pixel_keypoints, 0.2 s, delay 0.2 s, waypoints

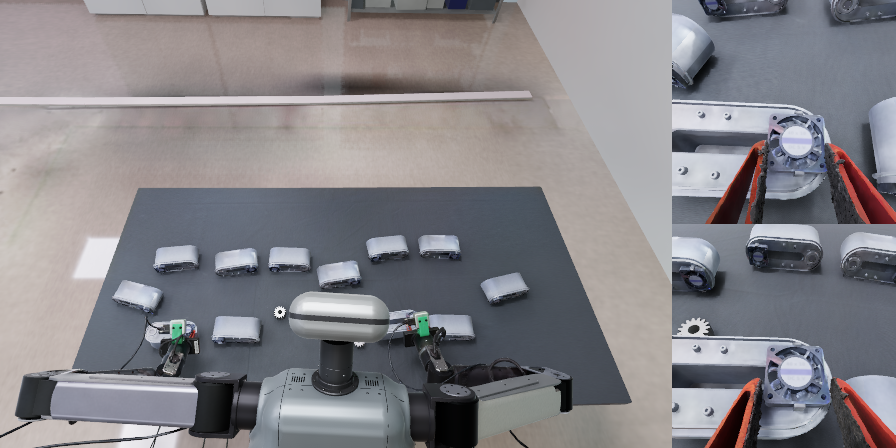R 251 317 1227, -11 -40 91, 99 -15 5, 38. L -476 351 1225, -13 -27 95, 99 -1 13, 38. Camera 1303, 2 -57 -82

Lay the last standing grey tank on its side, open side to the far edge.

R592679478576641481583638479 L340696495353663494346663498
